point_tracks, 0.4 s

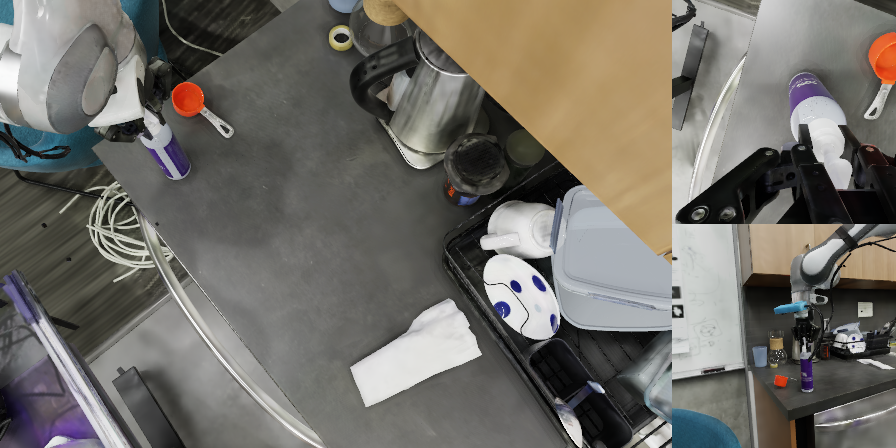R -271 -145 863, -2 29 96, 53 -81 25, 26. Camera 952, 0 -29 -96
0: (123.8, 82.4, 0.748)
1: (141.0, 137.3, 0.857)
2: (160.4, 113.0, 0.869)

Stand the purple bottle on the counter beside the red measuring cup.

0: (124.6, 83.3, 0.751)
1: (136.7, 145.1, 0.856)
2: (167.4, 106.6, 0.875)
